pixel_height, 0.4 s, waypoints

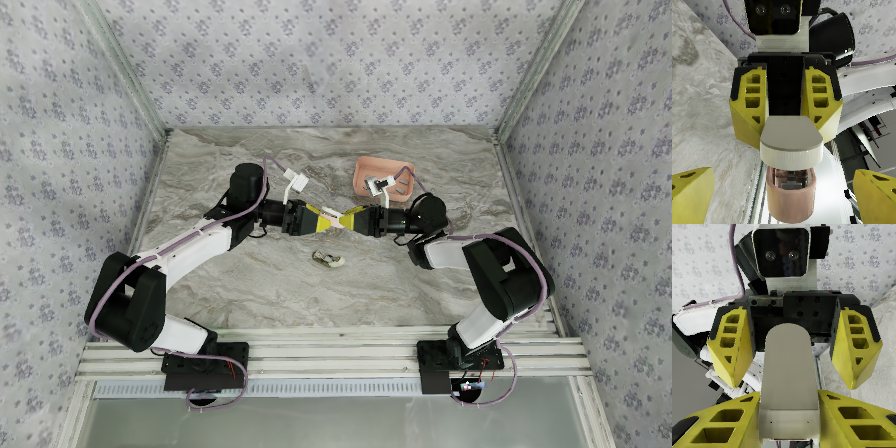R 16 700 419, -99 -11 -3, -10 77 63, 27. L -26 701 416, 98 15 -9, 6 -78 -62, 75. Camera 948, 0 86 50, 100 0 0

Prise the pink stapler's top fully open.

R345218257500500501489 L325216260502492496501
